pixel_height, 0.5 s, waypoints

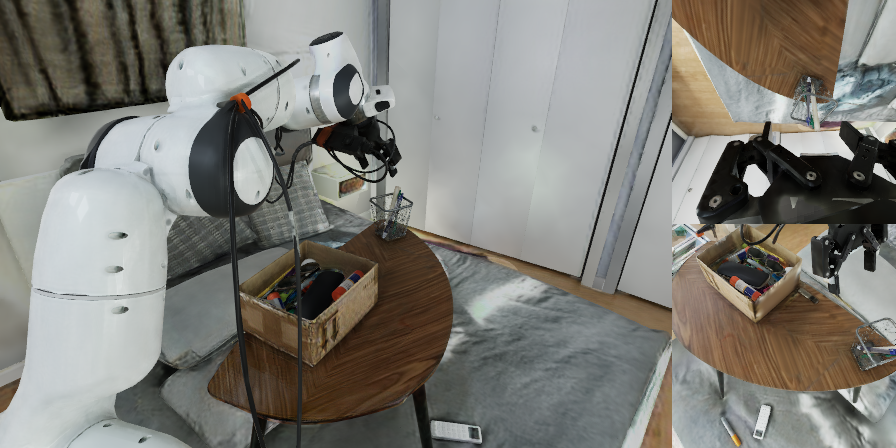R 92 345 950, 32 90 28, -69 2 72, 89. Camera 583, -2 45 89, 100 5 0

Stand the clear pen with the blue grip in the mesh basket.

R376174236499498504500
